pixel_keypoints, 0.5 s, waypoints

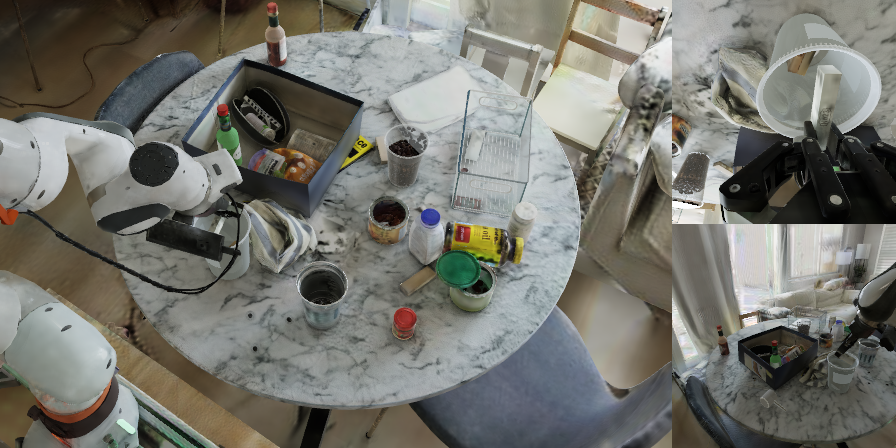R -221 -25 1368, 14 19 97, -94 -27 18, 14. Camera 1266, 0 -58 -82

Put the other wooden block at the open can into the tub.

R373486536396507534387503532
